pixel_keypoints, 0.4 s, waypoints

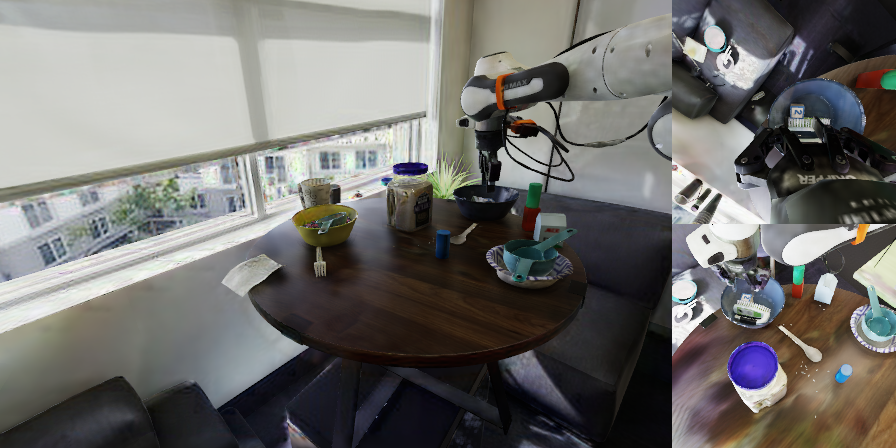R 443 -112 983, 18 87 46, -12 48 -87, 48. Camera 374, -7 -93 -37

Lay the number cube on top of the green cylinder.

R652407520649458515654471524
